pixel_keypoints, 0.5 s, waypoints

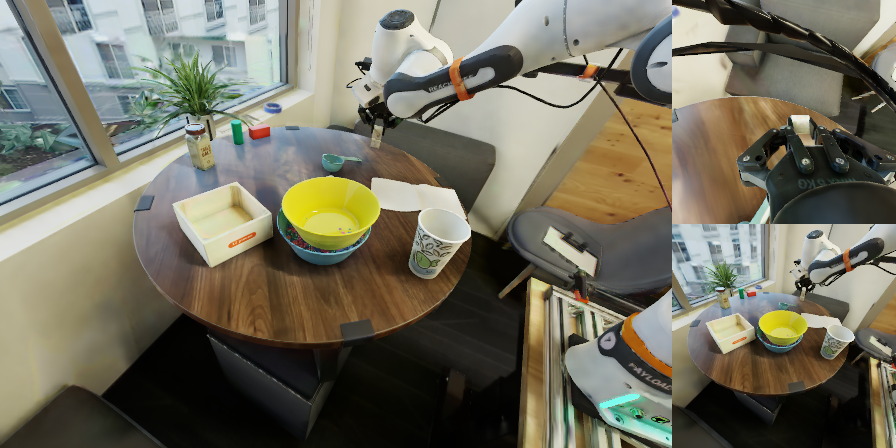R 134 -300 886, 3 32 95, 97 22 -11, 30. Camera 413, 10 -74 -66

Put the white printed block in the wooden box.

R511294275500350299508351308
